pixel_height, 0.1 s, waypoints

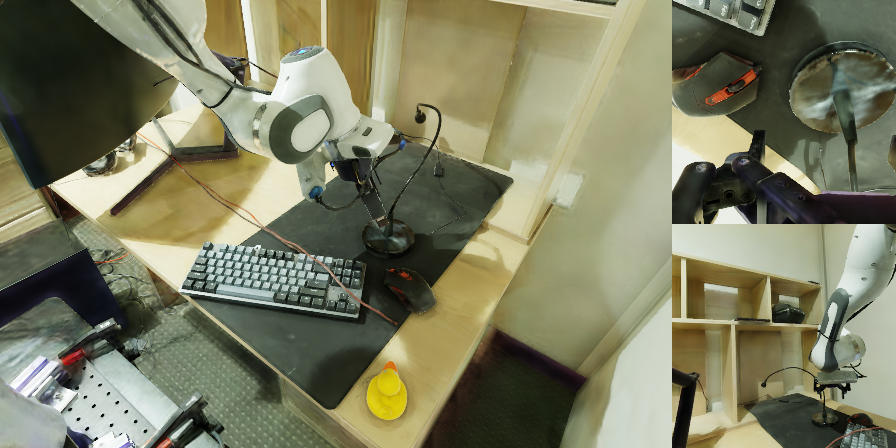R 91 507 622, 40 91 5, -16 2 99, 88. Camera 630, 1 66 75, 100 -1 0

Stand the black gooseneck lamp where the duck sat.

R380204127500510498499
